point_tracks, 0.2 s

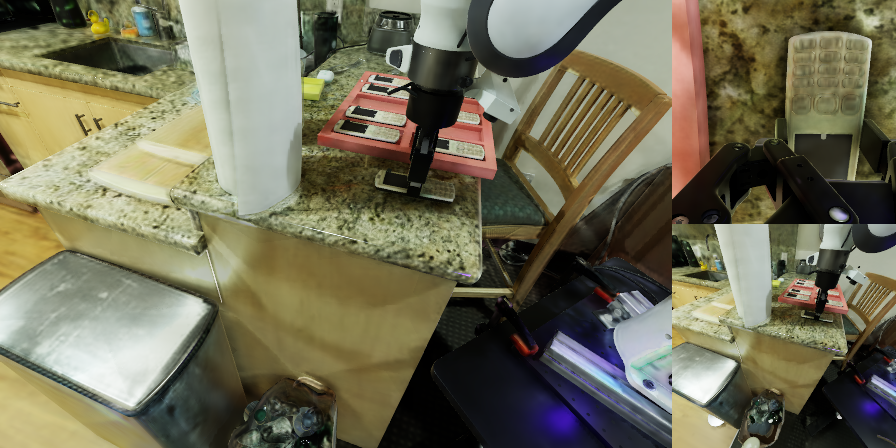R 136 -71 570, -5 75 66, -27 63 -73, 55. Camera 335, 6 -75 -66
0: (432.4, 115.1, 0.490)
1: (417.3, 171.3, 0.597)
2: (412.9, 195.0, 0.542)

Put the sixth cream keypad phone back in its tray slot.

0: (439.5, 90.5, 0.474)
1: (421.6, 158.3, 0.567)
2: (419.9, 168.8, 0.541)
